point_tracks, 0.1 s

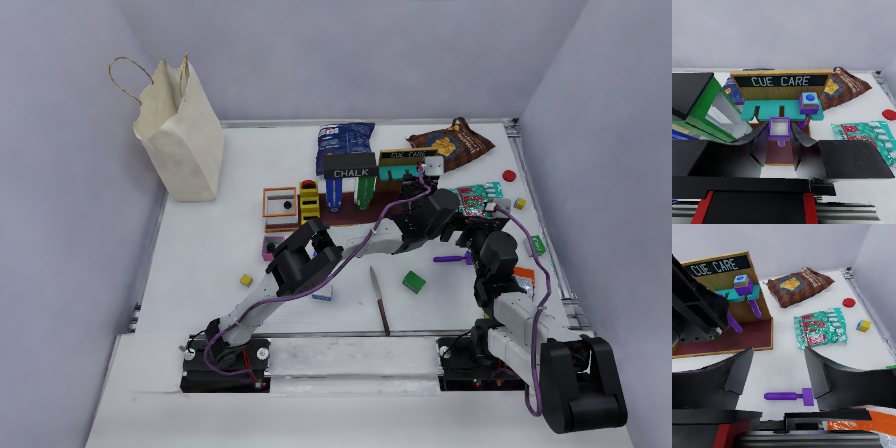R 321 -16 949, -4 -78 63, 99 3 11, 80. L 195 -111 974, -7 -79 60, 100 -5 4, 31. Camera 954, 0 -49 -87
0: (475.2, 257.2, 0.873)
1: (443.3, 217.1, 0.943)
2: (480.9, 218.5, 0.954)
10: (419.9, 217.3, 0.902)
11: (420.1, 180.9, 0.975)
12: (401.0, 181.9, 0.973)

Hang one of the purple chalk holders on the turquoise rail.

0: (475.2, 257.1, 0.873)
1: (443.3, 217.0, 0.943)
2: (480.9, 218.5, 0.954)
10: (420.4, 216.2, 0.901)
11: (418.6, 179.6, 0.973)
12: (404.4, 180.3, 0.972)
